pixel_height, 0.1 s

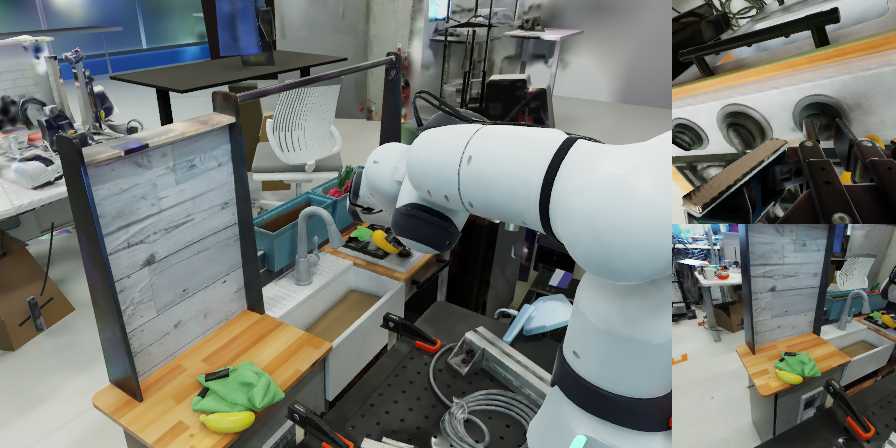R 191 677 1252, 7 90 42, -80 30 -51, 16. Camera 724, 0 44 90, 100 0 0

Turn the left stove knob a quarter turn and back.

R405245049503499501499
